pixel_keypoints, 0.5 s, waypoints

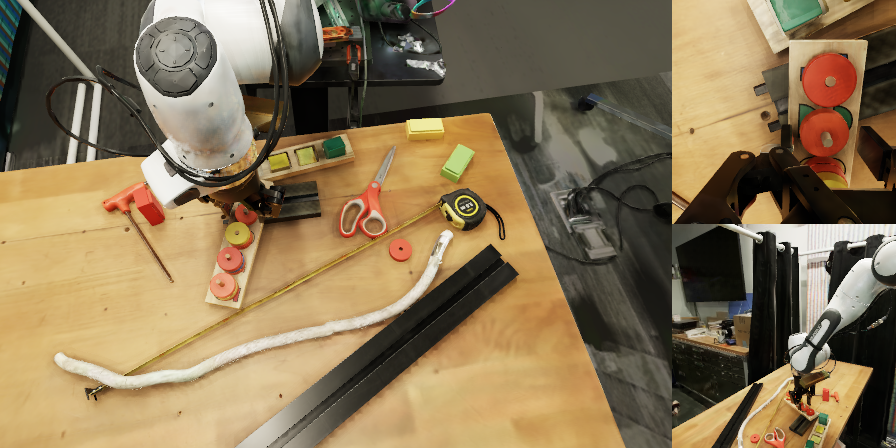R -142 -19 676, -3 35 93, 98 20 -4, 48. Camera 642, 1 -45 -89

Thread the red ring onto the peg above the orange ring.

R400409442394462451436473452
